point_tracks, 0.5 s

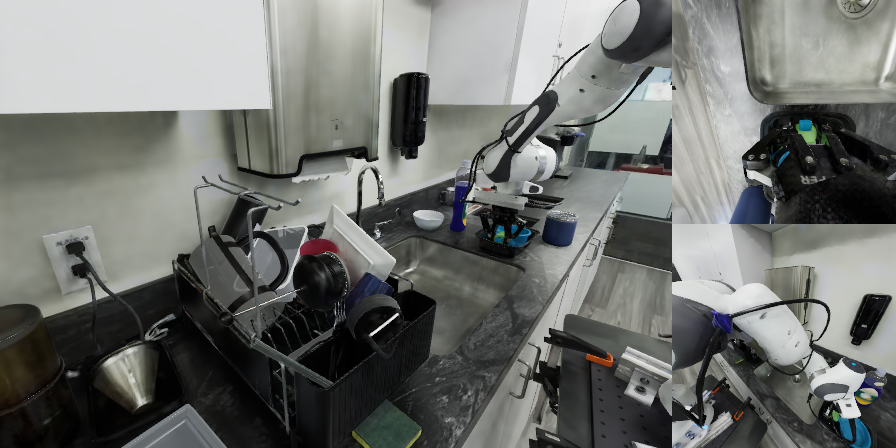R 527 62 1045, 0 95 32, -69 -23 68, 34. Camera 464, 0 -94 -35
0: (505.0, 207.5, 1.007)
1: (507.7, 245.5, 1.026)
2: (490.3, 241.0, 1.063)

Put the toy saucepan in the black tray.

0: (504.2, 210.3, 1.012)
1: (500.8, 246.3, 1.047)
2: (494.5, 244.5, 1.060)
